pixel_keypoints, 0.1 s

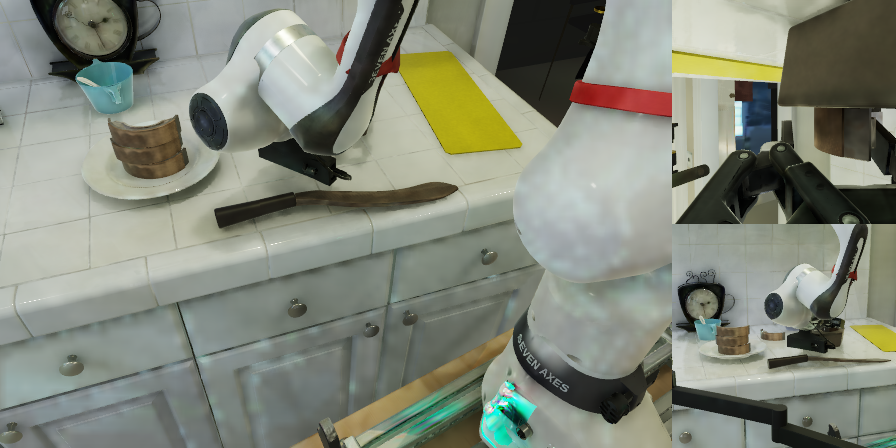R 33 -221 862, 53 -30 79, -83 -38 41, 55. Camera 714, 1 -73 -69

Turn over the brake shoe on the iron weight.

R477318506536315504499297505
